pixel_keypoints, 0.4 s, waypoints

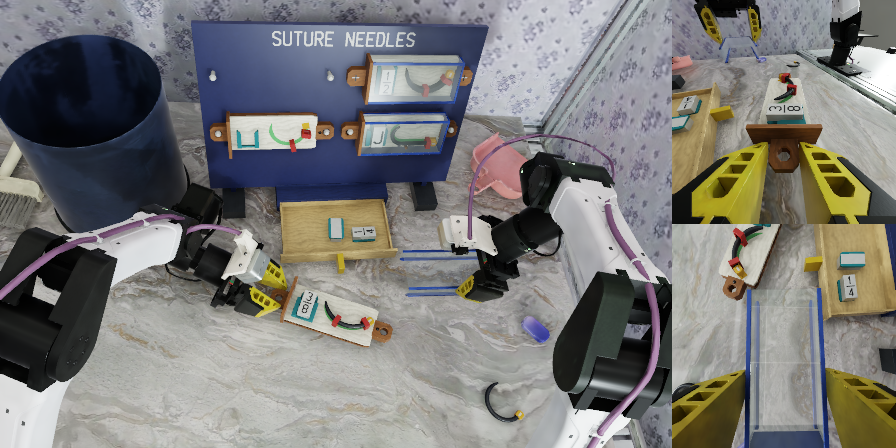R 197 71 852, -58 46 67, -7 -85 53, 70. L -95 114 847, 87 45 21, -28 79 -55, 28. Camera 841, 11 -51 -85

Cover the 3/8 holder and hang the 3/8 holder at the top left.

R691599408623663434626592426 L372554496437615502444587492
